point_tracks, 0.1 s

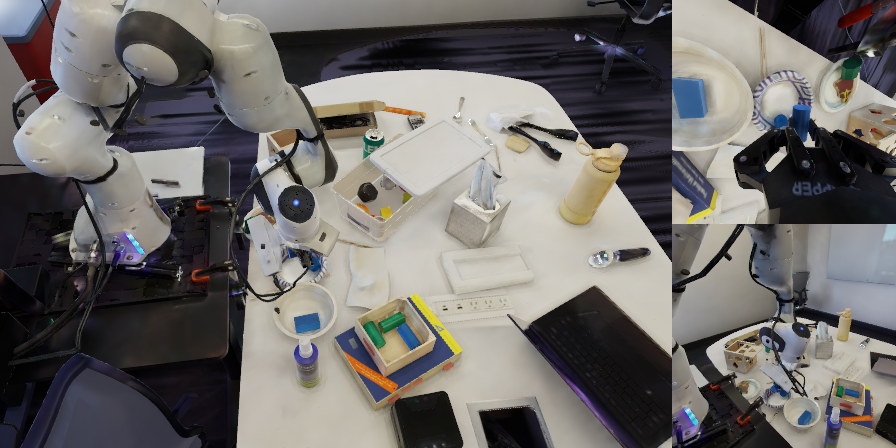R -91 64 1217, -7 31 95, -33 -91 27, 29. Camera 1087, 0 -63 -78
0: (299.5, 235.7, 1.103)
1: (302.8, 258.1, 1.210)
2: (296.8, 240.4, 1.224)

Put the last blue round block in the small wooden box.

0: (293.2, 218.4, 1.054)
1: (293.7, 238.5, 1.164)
2: (291.2, 230.6, 1.170)
